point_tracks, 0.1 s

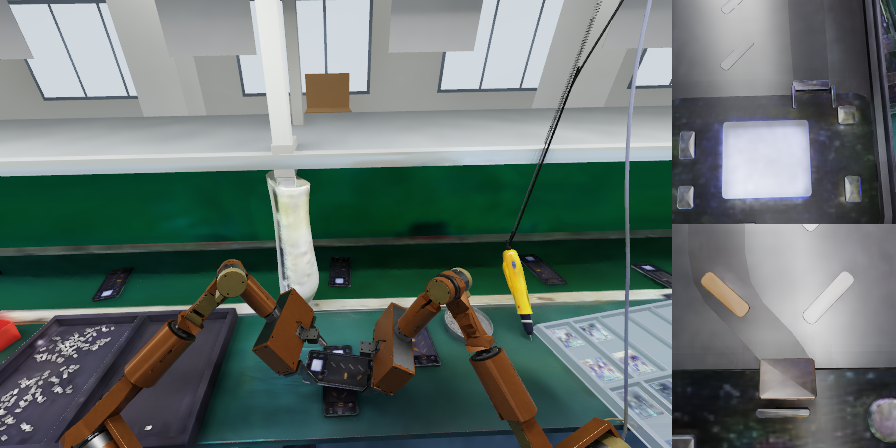R 74 336 626, -39 77 50, 16 -48 86, 80. L -44 308 626, 58 76 30, -18 47 -87, 84. Base. Camera 660, -2 -88 -48
0: (394.7, 342.2, 0.566)
1: (367.2, 393.9, 0.583)
2: (369.7, 352.5, 0.669)
10: (283.5, 325.1, 0.590)
11: (311.0, 381.6, 0.581)
12: (321.9, 340.4, 0.671)
base: (0.000, 0.000, 0.000)

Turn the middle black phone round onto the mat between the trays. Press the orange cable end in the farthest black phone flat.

0: (394.9, 341.8, 0.566)
1: (367.5, 391.4, 0.587)
2: (369.7, 353.8, 0.665)
10: (261.9, 321.3, 0.567)
11: (293.5, 376.3, 0.567)
12: (300.7, 334.7, 0.659)
base: (0.000, 0.000, -0.001)
